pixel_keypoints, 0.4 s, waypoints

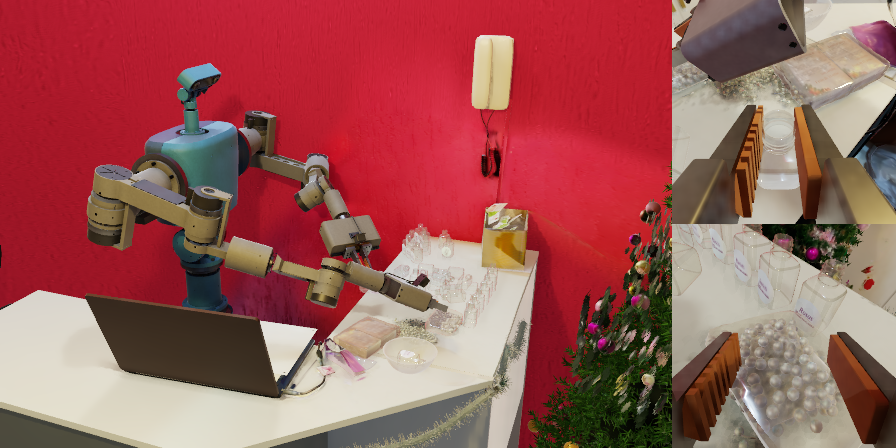R 244 194 1708, 85 35 39, 36 15 -92, 40. L 73 111 1777, 34 74 -58, -92 14 -36, 13. Camera 821, 0 -94 -34

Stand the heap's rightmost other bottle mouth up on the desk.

R560597499596617498606624501 L512517502524573502533569501
